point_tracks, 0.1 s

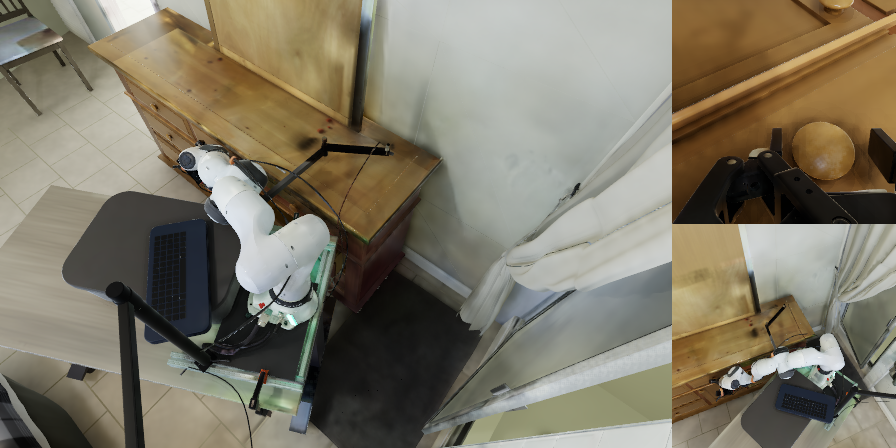R -563 -331 1712, -2 -27 96, -64 -73 -22, 66. Camera 1071, 0 -54 -84
0: (206.5, 155.0, 1.596)
1: (221.2, 159.8, 1.721)
2: (207.9, 145.4, 1.702)

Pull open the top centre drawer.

0: (206.5, 155.0, 1.596)
1: (221.0, 159.4, 1.721)
2: (208.2, 145.6, 1.702)
